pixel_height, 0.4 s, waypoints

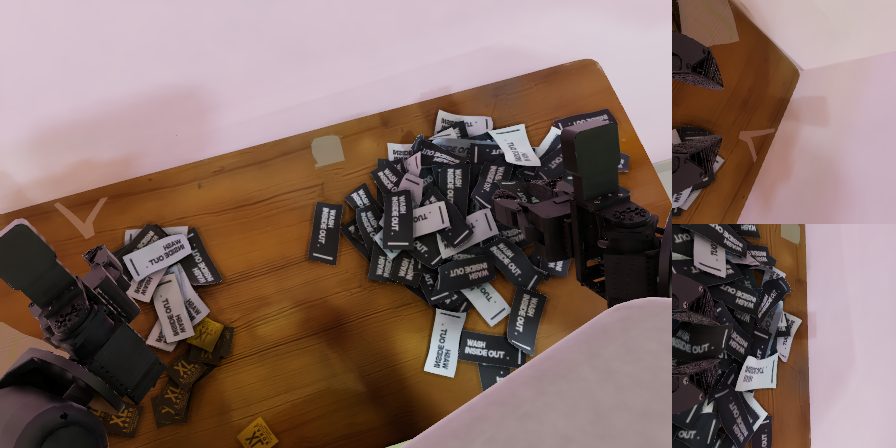R 235 814 340, -19 76 62, 96 1 28, 34. L -317 777 219, -48 72 51, 72 -1 69, 46. Camera 890, 0 94 34, 100 0 0

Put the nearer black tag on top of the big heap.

R525193060500499499487 L070274113500500500499
